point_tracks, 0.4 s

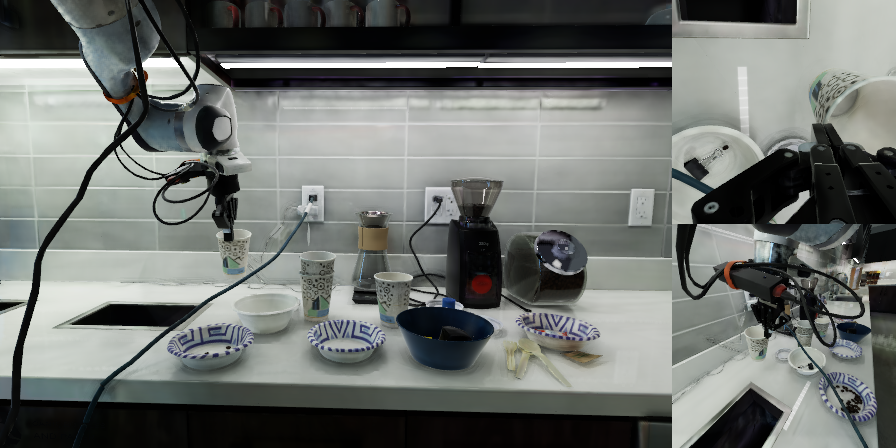R -266 29 900, -1 93 37, 2 -37 93, 4. Camera 319, 1 -99 -10
0: (223.9, 188.9, 0.856)
1: (227.4, 237.6, 0.889)
2: (230.2, 233.8, 0.911)

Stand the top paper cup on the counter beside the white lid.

0: (232.0, 213.3, 0.907)
1: (233.4, 260.6, 0.922)
2: (235.9, 258.3, 0.941)
